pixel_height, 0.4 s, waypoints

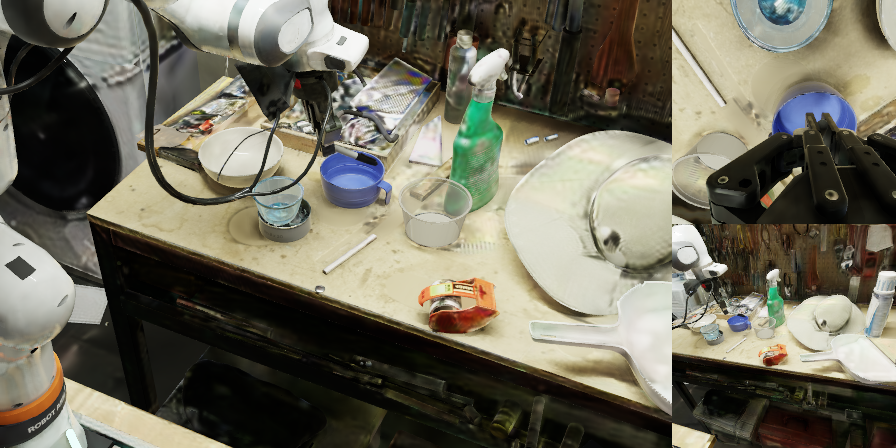R -15 826 1180, 15 99 6, -36 0 93, 10. Camera 939, 0 64 77, 100 0 0

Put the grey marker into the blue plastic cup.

R327164079500501500490
